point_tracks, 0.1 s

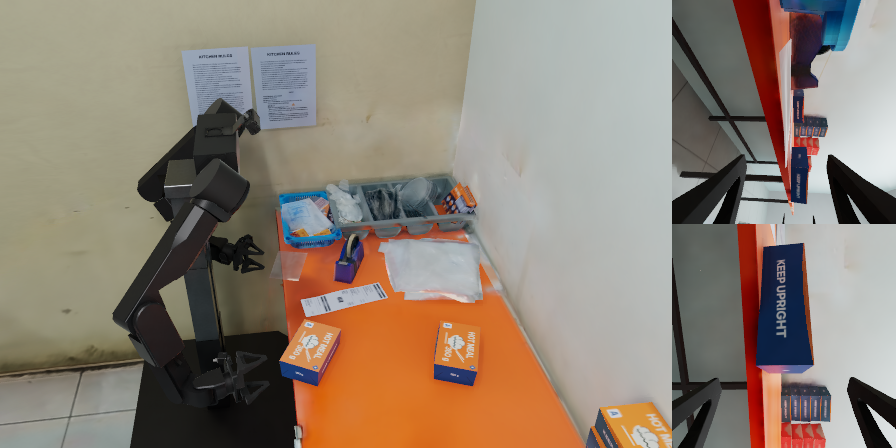R -195 398 1603, 92 -22 33, 1 -82 -57, 99. L -258 124 2039, 95 22 -21, 5 -80 -59, 60. Camera 1262, 0 -83 -56
0: (220.0, 385.5, 1.563)
1: (265.0, 386.2, 1.637)
2: (262.2, 356.2, 1.569)
10: (228.9, 252.1, 2.065)
11: (260.6, 251.0, 2.016)
12: (261.0, 269.0, 2.063)

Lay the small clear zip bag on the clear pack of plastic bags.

0: (219.7, 385.8, 1.558)
1: (264.9, 387.0, 1.631)
2: (262.1, 356.7, 1.564)
10: (230.6, 252.4, 2.062)
11: (262.4, 250.5, 2.012)
12: (263.1, 269.0, 2.060)
